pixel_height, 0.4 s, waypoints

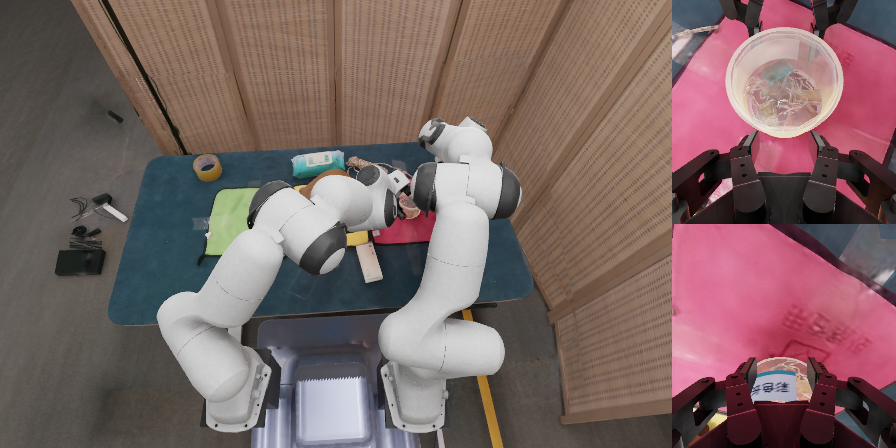R 306 1117 789, -39 89 -23, 53 1 -85, 50. L 209 1110 729, 38 89 23, 54 -1 -84, 50. Camera 1149, -1 86 52, 100 1 0

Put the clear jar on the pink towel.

R416201019497497501501 L401208037502500498501
